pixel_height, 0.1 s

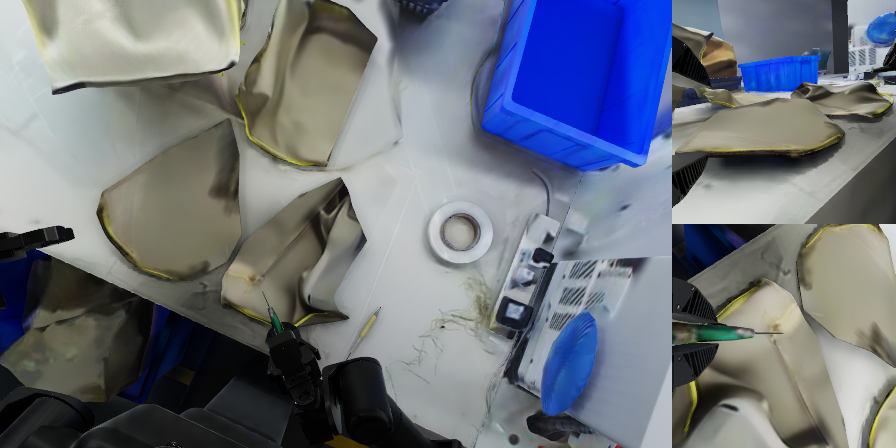R -114 997 -126, -34 81 47, 90 14 41, 18. L -581 1019 84, 93 24 29, -26 97 2, 58. Camera 1114, 0 99 10, 100 0 0

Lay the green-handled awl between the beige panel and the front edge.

R255327114500476500482 L067232095500500500501
